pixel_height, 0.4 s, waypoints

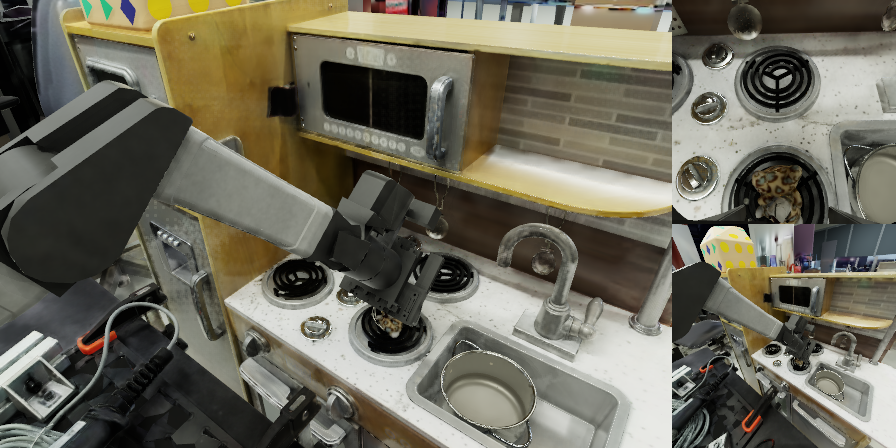R 61 476 484, 45 74 51, 75 0 -66, 73. Camera 543, -3 55 83, 100 5 0

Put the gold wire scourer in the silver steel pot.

R402312036501501499500
